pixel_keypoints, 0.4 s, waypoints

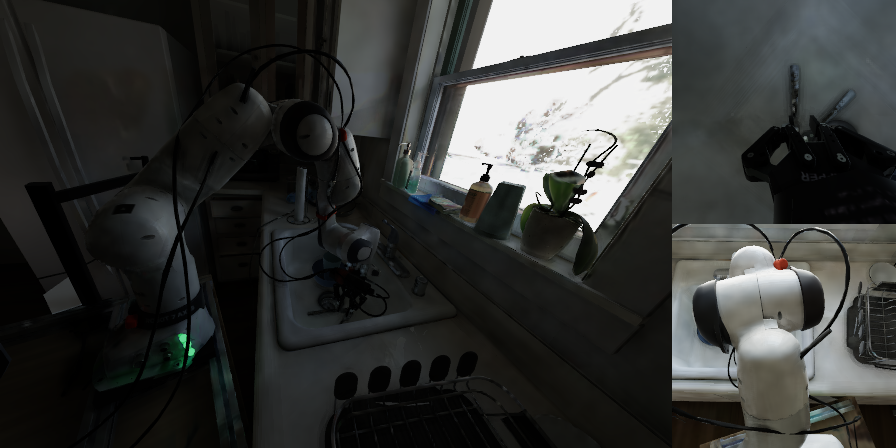R 30 332 814, -27 95 19, -85 -32 43, 34. Camera 498, 11 -90 -42

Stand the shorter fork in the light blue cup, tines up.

R517597508514643508502632508
